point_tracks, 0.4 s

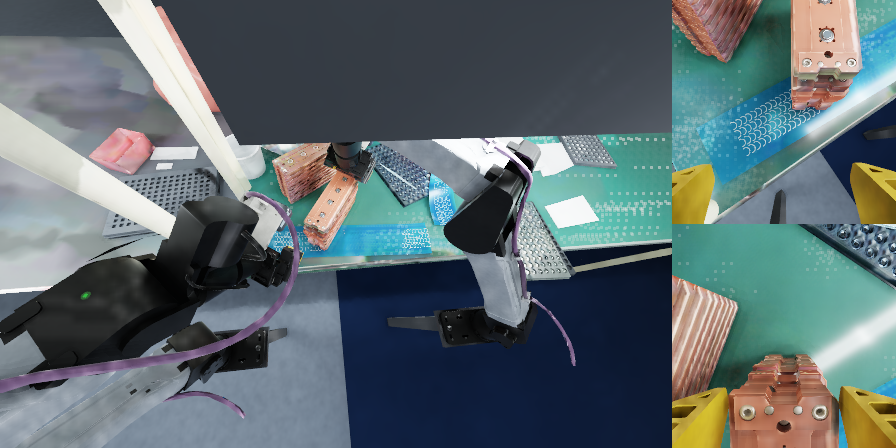R 38 -143 536, 11 10 99, 88 45 -14, 60. L -121 38 405, 25 -16 95, 89 43 -16, 76. Camera 557, 5 -43 -90
0: (347.7, 149.0, 0.417)
1: (336.9, 164.0, 0.541)
2: (363.7, 176.3, 0.530)
10: (231.5, 264.2, 0.290)
11: (296.4, 254.0, 0.398)
12: (256.1, 232.5, 0.412)

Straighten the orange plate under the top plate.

0: (346.2, 151.3, 0.419)
1: (343.0, 169.0, 0.541)
2: (356.2, 174.9, 0.535)
10: (231.4, 264.2, 0.290)
11: (296.6, 254.0, 0.397)
12: (255.9, 232.4, 0.412)
